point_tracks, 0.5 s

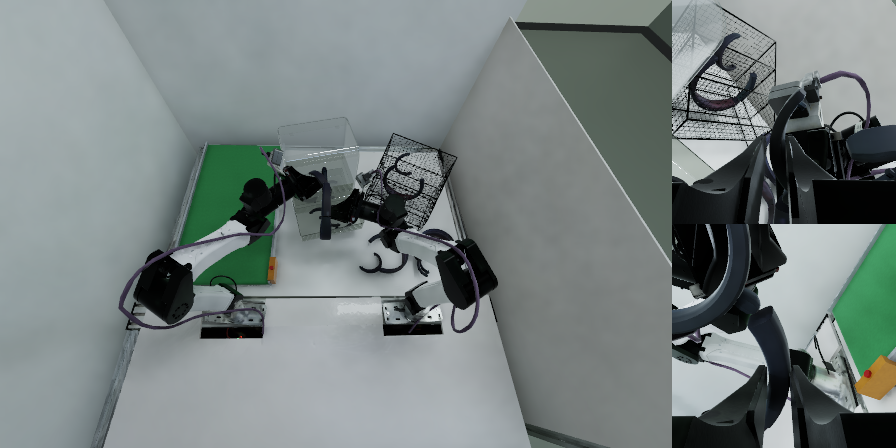R -25 -36 791, -96 -27 -3, -4 6 100, 14. L -44 -129 773, 78 -60 18, 37 21 -91, 12. Camera 964, 4 -47 -88
0: (366.1, 223.0, 0.795)
1: (327.9, 211.5, 0.774)
2: (327.8, 212.7, 0.809)
10: (287.7, 204.1, 0.751)
11: (322.7, 180.5, 0.759)
12: (319.2, 179.9, 0.787)

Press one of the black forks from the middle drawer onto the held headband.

0: (366.1, 223.0, 0.794)
1: (327.8, 211.9, 0.781)
2: (327.7, 212.6, 0.801)
10: (287.6, 203.9, 0.751)
11: (323.7, 180.6, 0.750)
12: (318.5, 179.6, 0.794)
